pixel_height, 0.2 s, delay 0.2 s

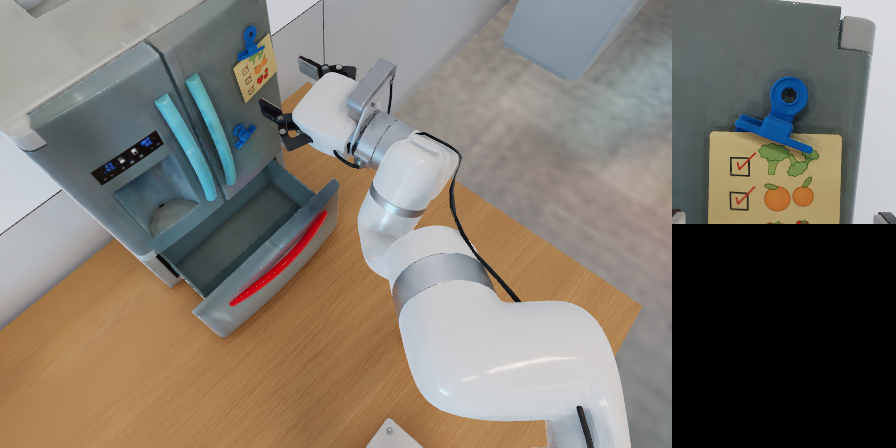R -79 506 490, -81 0 59, 59 -10 80, 89. Camera 952, 1 90 44, 100 -1 0

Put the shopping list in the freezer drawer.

R277082446500500500501
